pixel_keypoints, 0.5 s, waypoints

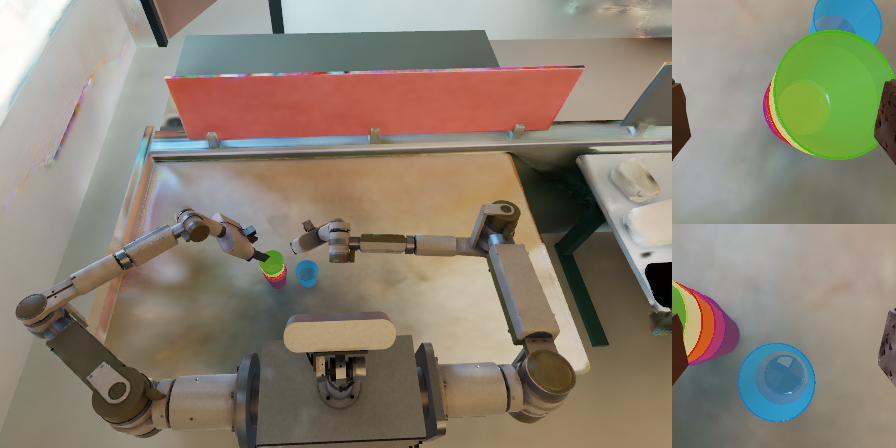R -96 57 1293, -36 17 92, 82 -41 39, 84. L -246 78 1285, 48 33 81, 52 63 -57, 79. Camera 1335, 1 -54 -84

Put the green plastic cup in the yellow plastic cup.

R482519500455538499485516501 L389515482423550481409516486
